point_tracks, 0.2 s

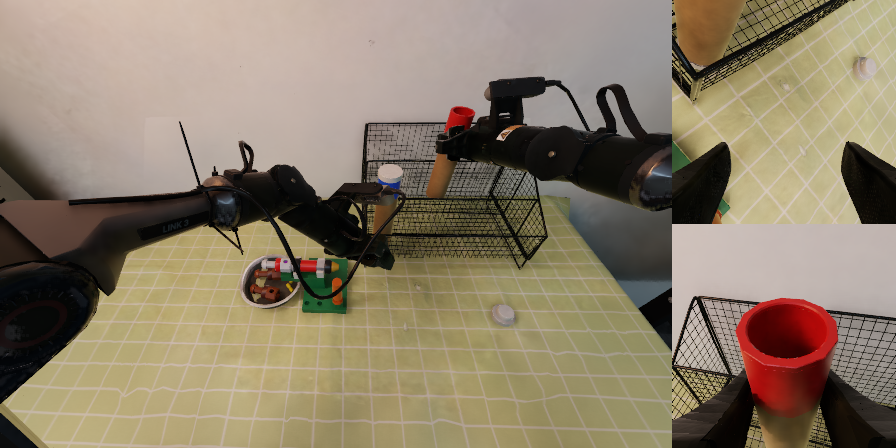R 217 -157 521, -20 -35 92, 98 -15 15, 41. L 62 60 508, 63 47 62, 65 12 -75, 69. Camera 548, -2 -69 -73
0: (502.7, 144.3, 0.411)
1: (439.4, 140.1, 0.516)
2: (469.7, 136.7, 0.526)
10: (327.3, 226.3, 0.434)
11: (390.7, 262.9, 0.475)
12: (353.5, 252.6, 0.541)

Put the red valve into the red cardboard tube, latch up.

0: (503.3, 142.7, 0.409)
1: (450.1, 137.8, 0.517)
2: (460.1, 136.6, 0.520)
10: (326.9, 226.4, 0.433)
11: (390.5, 263.2, 0.474)
12: (353.2, 253.0, 0.541)
